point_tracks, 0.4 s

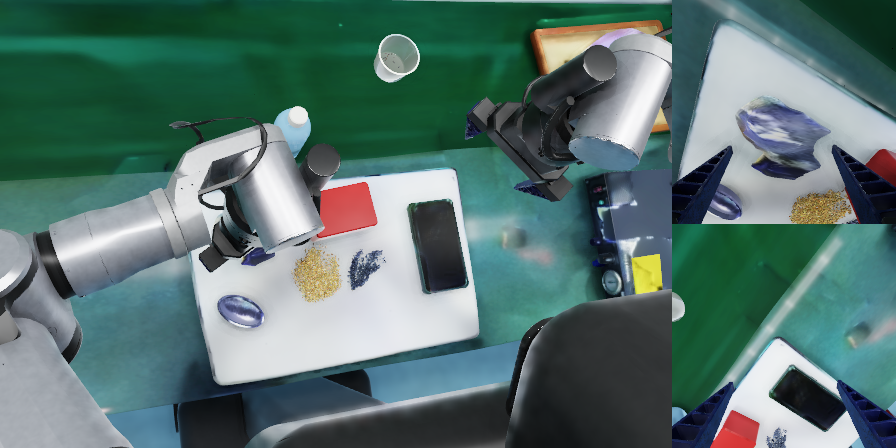R 235 -94 829, -13 4 99, 71 70 7, 103. L -130 18 841, -26 16 95, 75 -59 30, 102. Camera 850, 26 -16 -95
0: (534.6, 145.8, 0.710)
1: (466.3, 130.6, 0.825)
2: (524.2, 189.5, 0.833)
10: (259.4, 222.5, 0.726)
11: (281.1, 211.8, 0.859)
12: (216.2, 260.8, 0.822)

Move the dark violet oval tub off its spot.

0: (534.7, 145.7, 0.710)
1: (466.2, 130.5, 0.825)
2: (524.3, 189.5, 0.833)
10: (259.6, 235.5, 0.700)
11: (270.4, 229.1, 0.827)
12: (227.4, 267.3, 0.802)
